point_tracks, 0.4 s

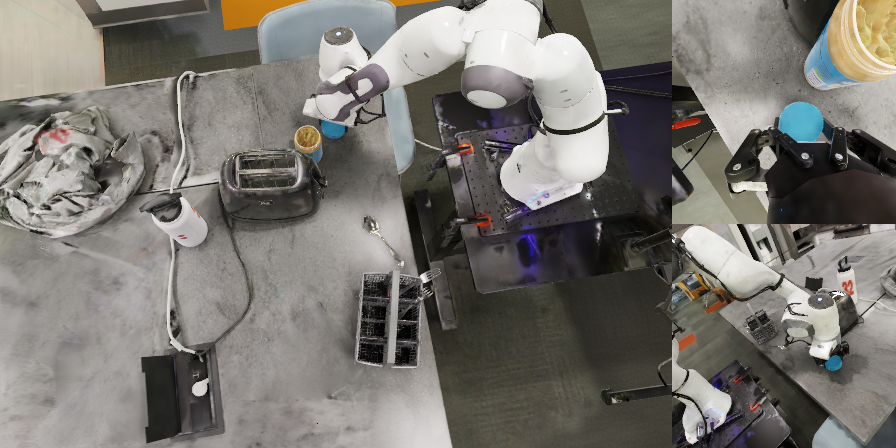R -6 -281 1520, -4 44 90, -96 -28 10, 74. Camera 1423, 0 -26 -97
0: (335.5, 98.5, 1.412)
1: (349.7, 130.0, 1.516)
2: (318.4, 121.5, 1.525)

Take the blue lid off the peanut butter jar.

0: (334.7, 100.2, 1.433)
1: (341.2, 129.5, 1.538)
2: (323.6, 124.6, 1.542)
